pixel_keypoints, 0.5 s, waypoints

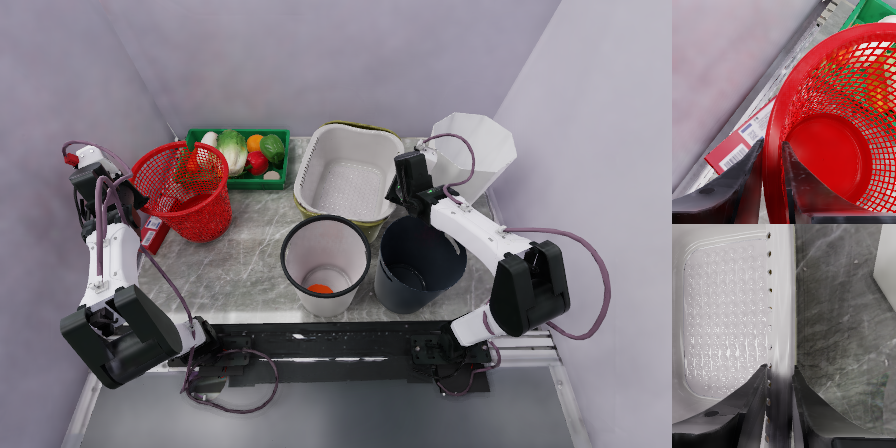R 168 -93 868, 2 -35 94, 93 34 11, 20. L -517 -75 771, -48 -44 76, 81 -55 20, 16. Camera 864, 2 -51 -86

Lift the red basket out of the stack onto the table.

R567469500548446499569457502 L295486502308447506284466498
